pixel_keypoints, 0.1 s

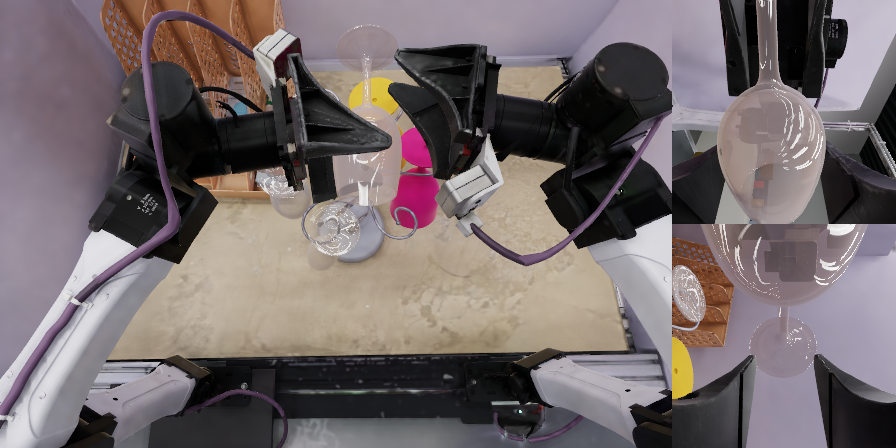R 72 -156 403, -98 -19 8, -2 -32 -95, 47. L 36 -69 373, 99 -16 5, 0 -34 -94, 68. Camera 801, -1 -31 -95

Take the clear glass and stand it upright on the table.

R677313495561314489570255499 L416425495537381548533415446
